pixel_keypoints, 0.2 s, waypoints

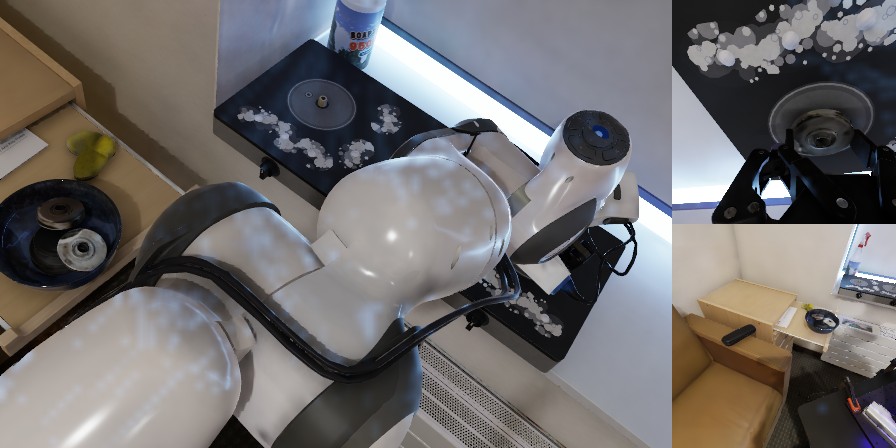R 310 28 992, 12 34 93, -62 -71 33, 67. Camera 885, 18 -55 -82

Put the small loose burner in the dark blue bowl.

R718486500713544507692512493
